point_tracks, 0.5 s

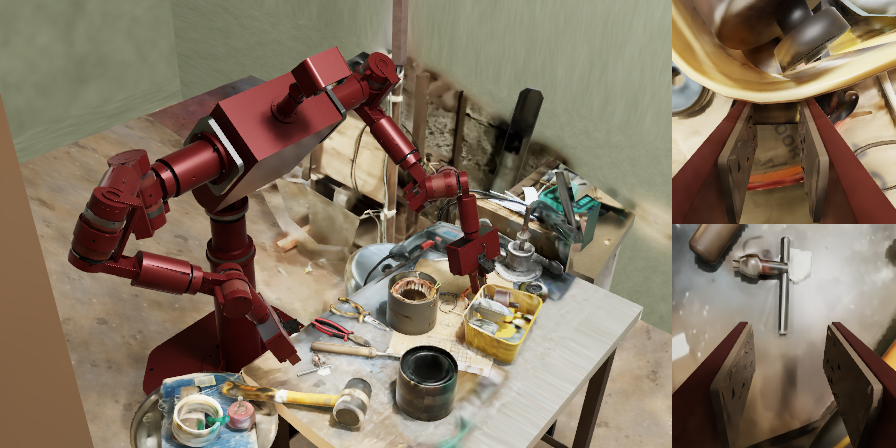R -98 285 1717, 40 64 65, 40 52 -76, 30. L 361 160 1961, 20 92 35, -77 37 -53, 18. Base. Camera 1283, 0 -83 -56
0: (266.4, 322.9, 1.638)
1: (287.3, 346.3, 1.736)
2: (295.4, 361.0, 1.698)
10: (473.0, 244.3, 1.919)
11: (474.3, 290.6, 1.951)
12: (484.3, 284.5, 1.971)
base: (0.000, 0.000, 0.000)

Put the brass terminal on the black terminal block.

0: (276.2, 334.8, 1.677)
1: (296.6, 357.2, 1.774)
2: (304.3, 372.0, 1.735)
10: (471.7, 249.5, 1.926)
11: (475.4, 294.4, 1.961)
12: (480.7, 291.2, 1.971)
